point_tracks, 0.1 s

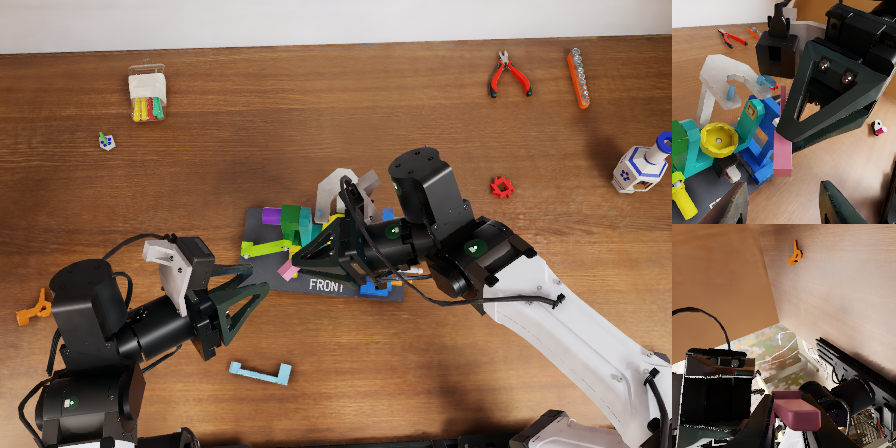R -39 47 693, -92 21 34, 40 50 77, 13. L -100 69 665, 81 -37 46, 59 51 -62, 36. Camera 906, 1 -36 -93
0: (396.9, 243.2, 0.653)
1: (298.1, 256.2, 0.680)
2: (310.0, 268.3, 0.706)
10: (155.1, 327.9, 0.610)
11: (263.8, 296.0, 0.648)
12: (240.5, 268.8, 0.683)

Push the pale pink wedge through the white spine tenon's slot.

0: (396.9, 243.2, 0.653)
1: (300.5, 258.8, 0.685)
2: (307.6, 266.0, 0.701)
10: (159.8, 330.1, 0.619)
11: (267.2, 299.6, 0.656)
12: (244.0, 272.5, 0.692)
